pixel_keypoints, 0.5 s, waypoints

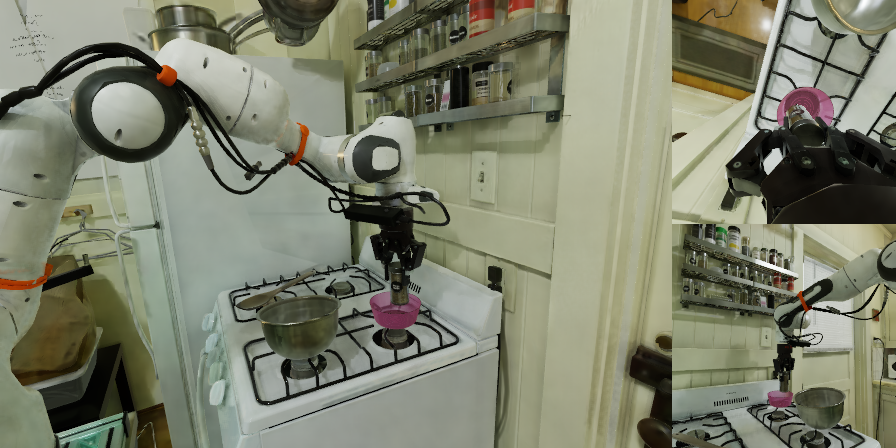R 138 121 782, 6 97 22, -65 -13 75, 44. Camera 468, -6 -97 -22

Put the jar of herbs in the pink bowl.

R561530525565606544557602505
